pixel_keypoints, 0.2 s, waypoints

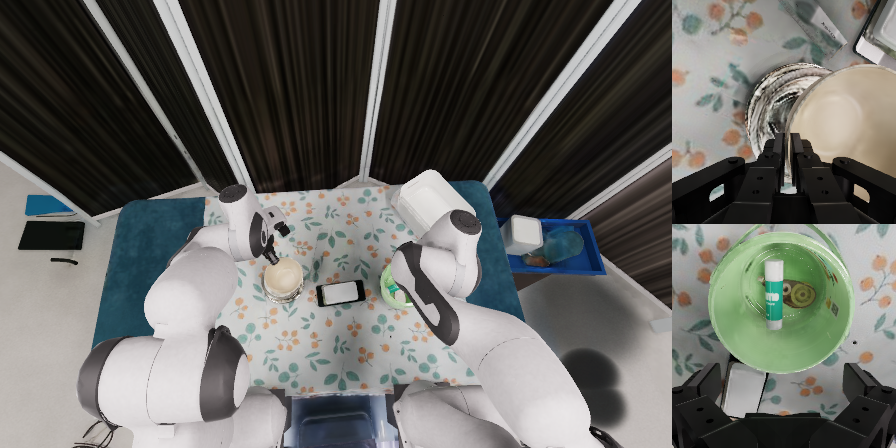R 201 150 1012, -20 47 86, 39 84 -37, 85. L -196 110 1100, 14 56 82, 57 63 -53, 5. Camera 1187, 0 -41 -91

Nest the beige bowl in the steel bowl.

R586555500560553502578606498 L421520501434553503431548499
